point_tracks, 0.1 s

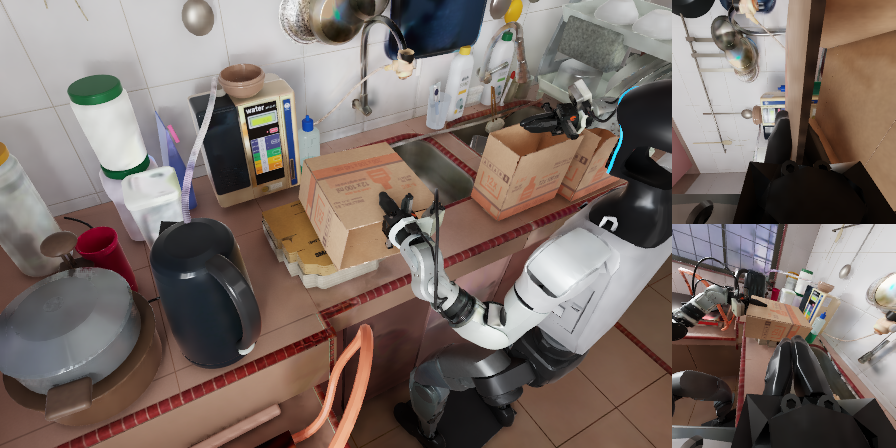R 395 -206 873, -99 13 -4, -14 -86 48, 0. L 94 -48 847, -36 -63 69, 0 74 68, 3. Camera 747, 0 -72 -69
0: (582.2, 117.5, 0.878)
1: (528.0, 128.4, 0.868)
2: (524.6, 121.1, 0.878)
10: (411.4, 239.3, 0.765)
11: (382.3, 204.6, 0.855)
12: (383.2, 195.8, 0.840)

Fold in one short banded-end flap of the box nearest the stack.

0: (582.2, 117.6, 0.878)
1: (528.0, 128.5, 0.868)
2: (524.6, 121.3, 0.878)
10: (420.2, 218.3, 0.724)
11: (396.0, 179.5, 0.812)
12: (397.2, 171.3, 0.798)
